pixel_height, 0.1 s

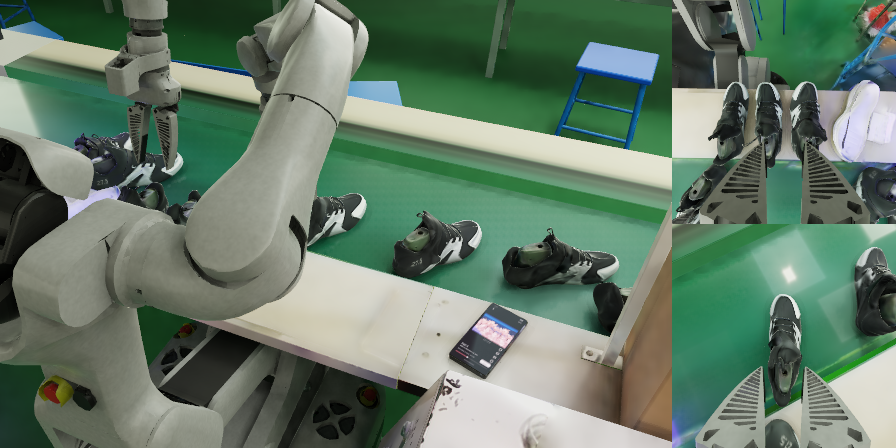R -75 738 1005, 13 98 12, 64 0 -77, 58. L -358 631 960, -8 98 -21, -93 0 37, 57. Camera 833, 0 64 77, 100 0 0

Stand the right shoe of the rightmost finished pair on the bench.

R304202059499497500499 L155158203500500500502
